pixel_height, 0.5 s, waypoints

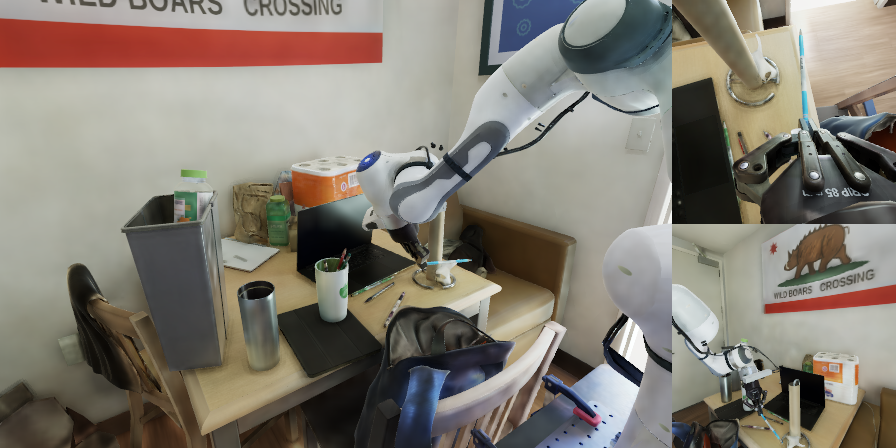R 218 458 883, 45 87 22, 37 5 -93, 7. Camera 597, -1 36 93, 100 3 0

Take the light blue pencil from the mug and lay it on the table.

R421283064504501497493
